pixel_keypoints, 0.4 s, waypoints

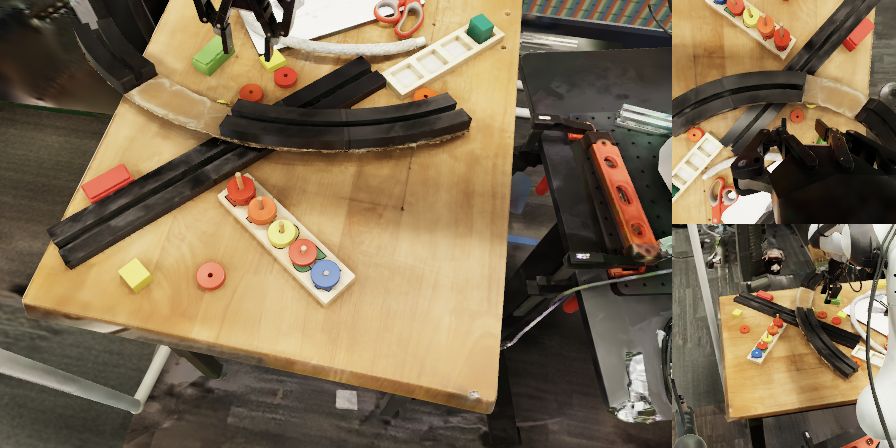R -121 -240 724, -7 65 76, -98 -20 9, 51. Camera 634, 0 -45 -89

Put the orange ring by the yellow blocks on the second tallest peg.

R408154555439282547389267550
